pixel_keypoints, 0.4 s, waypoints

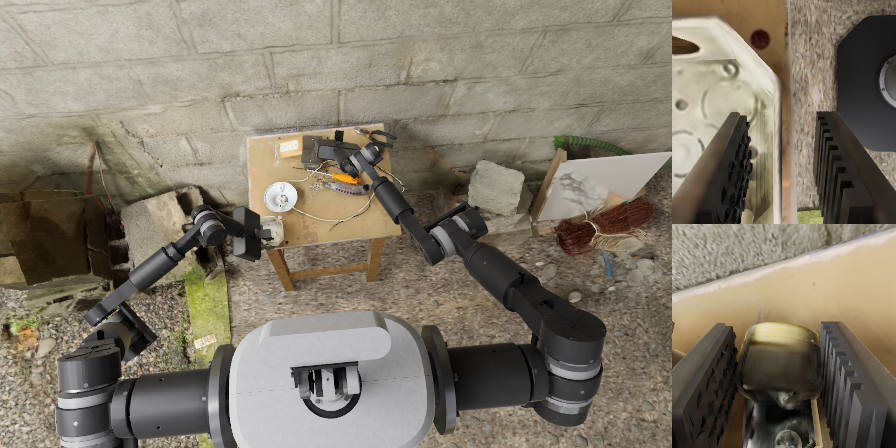R -10 -276 1528, -18 -44 88, 97 9 24, 28. L -207 60 1398, 48 29 83, 9 92 -38, 22. Camera 1351, -1 -37 -93

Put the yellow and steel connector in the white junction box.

R507392455492376458501376456 L404495472432520474430496476
